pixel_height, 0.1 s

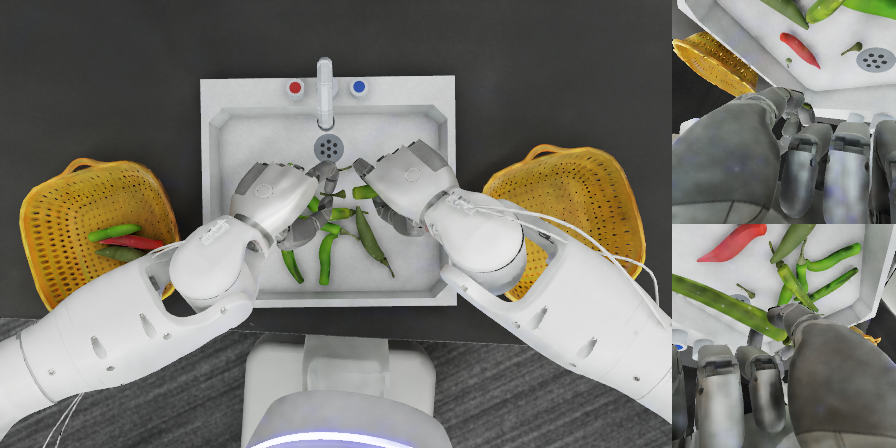R 48 729 33, -19 98 -1, 33 5 -94, 14, tips -43 -83 193, -42 -103 192, -24 -75 101, -4 -76 95, 16 -83 86. L -10 724 28, 49 87 5, -1 -6 100, 2, tips -39 88 191, -39 96 190, -21 73 101, -1 75 98, 17 80 87. Camera 856, -1 100 -2, 100 1 0

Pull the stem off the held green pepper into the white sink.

R376191127500500500499 L329194132500500500501
